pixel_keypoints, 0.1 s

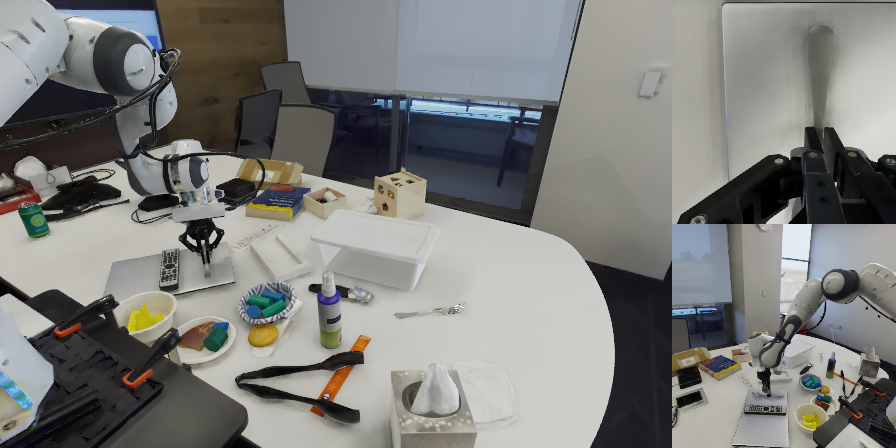R -386 105 1136, 8 96 26, -95 15 -28, 9. Camera 655, -3 -88 -47

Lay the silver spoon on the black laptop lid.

R364496501375552502369555504
